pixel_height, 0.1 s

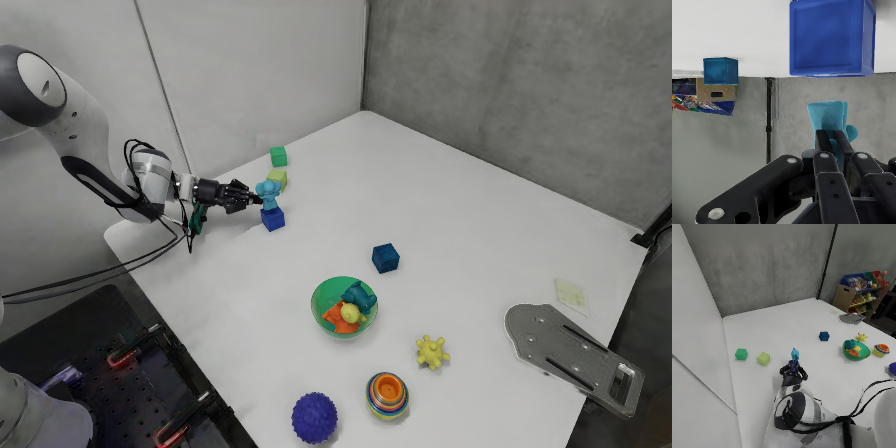R -208 643 772, 97 22 7, -7 -2 100, 8. Camera 750, 2 69 72, 100 -2 0

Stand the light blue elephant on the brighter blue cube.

R260202096504500501492
